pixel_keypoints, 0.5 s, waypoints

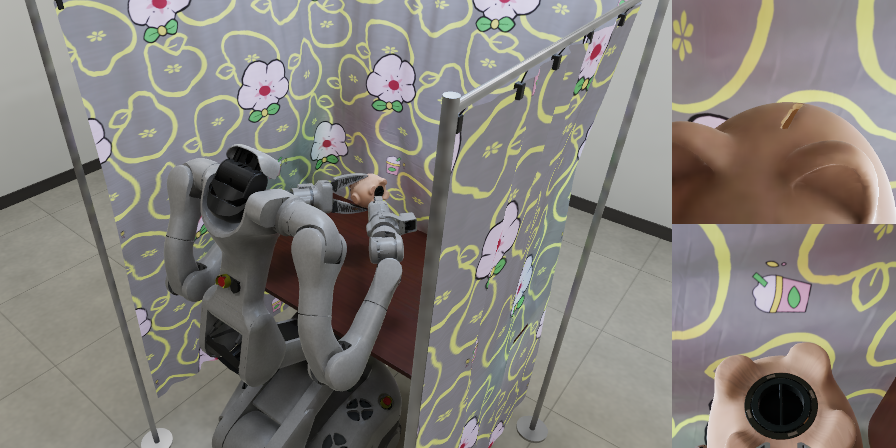R 127 -69 1766, -1 -40 92, 6 92 40, 7. L 89 -101 1850, 95 -10 29, 1 -94 -35, 102. Camera 1236, 0 -83 -56

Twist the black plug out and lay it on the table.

R552478526549448523549465525 L492458500528435504527471496
